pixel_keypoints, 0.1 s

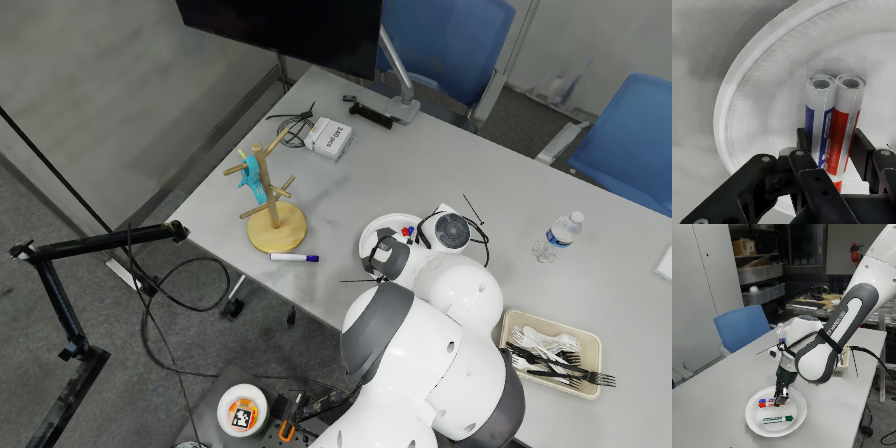R 205 67 1161, -4 16 99, -99 12 -6, 35. Camera 1068, 0 -50 -87

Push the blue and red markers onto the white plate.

R588530498580538497573539499
